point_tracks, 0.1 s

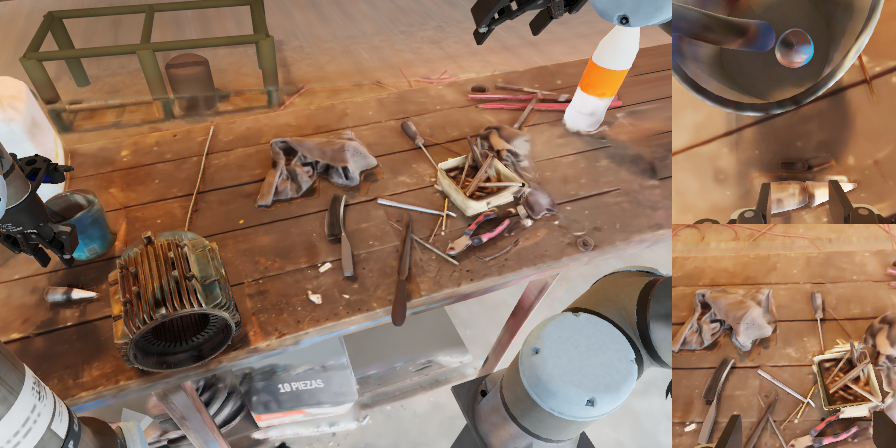R 237 -266 605, -16 21 96, 95 -22 20, 88. L -517 67 796, 0 67 74, 100 3 -3, 42. Camera 715, 0 -67 -74
0: (561.2, -32.1, 0.489)
1: (470.6, 40.2, 0.594)
2: (537.4, 29.9, 0.616)
10: (21.7, 215.8, 0.707)
11: (73.3, 260.8, 0.795)
12: (40.3, 259.7, 0.797)

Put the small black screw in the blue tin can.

10: (29.3, 225.7, 0.725)
11: (78.9, 268.7, 0.813)
12: (46.7, 267.6, 0.815)
